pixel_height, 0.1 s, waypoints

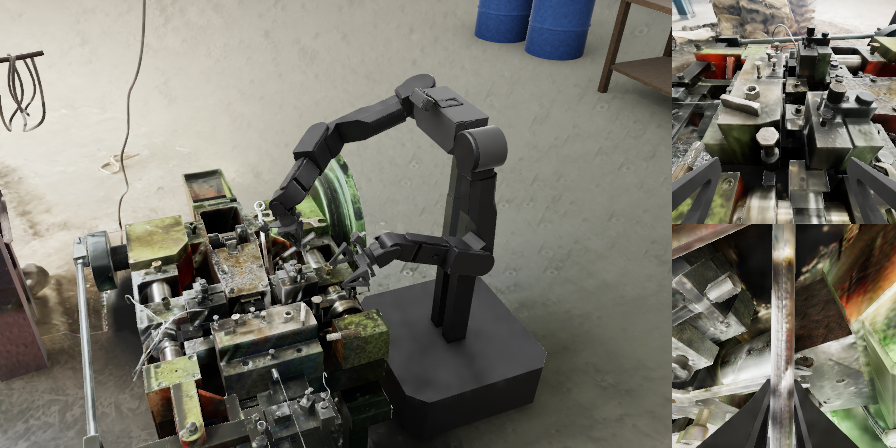R -124 1162 1583, 32 95 -4, 14 0 99, 16. L 9 1080 1327, -88 34 -33, -36 -2 93, 100. Camera 1155, 0 56 83, 100 0 0

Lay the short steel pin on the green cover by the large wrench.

R302240009499500498484 L339273075500500500499
